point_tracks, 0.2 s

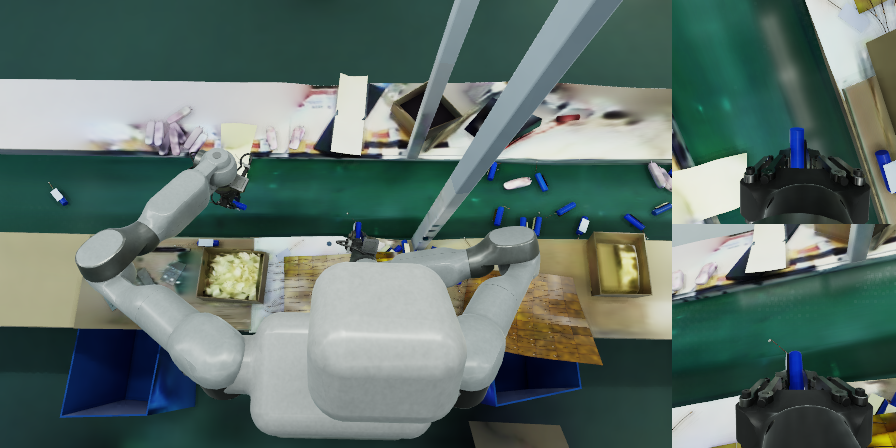R 69 26 1327, -4 -37 93, 98 15 10, 22. L -324 -63 1354, -3 29 96, -35 89 -28, 22. Camera 1336, -1 -30 -95
0: (361.1, 247.9, 1.216)
1: (351.0, 231.1, 1.325)
2: (364.0, 233.1, 1.329)
10: (228.2, 190.9, 1.239)
11: (233.6, 210.2, 1.348)
12: (239.1, 198.8, 1.360)

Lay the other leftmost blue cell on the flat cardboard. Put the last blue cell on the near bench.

0: (372.1, 253.0, 1.202)
1: (363.3, 236.9, 1.313)
2: (371.9, 238.5, 1.316)
10: (227.6, 199.3, 1.222)
11: (234.7, 217.1, 1.332)
12: (237.5, 209.0, 1.341)
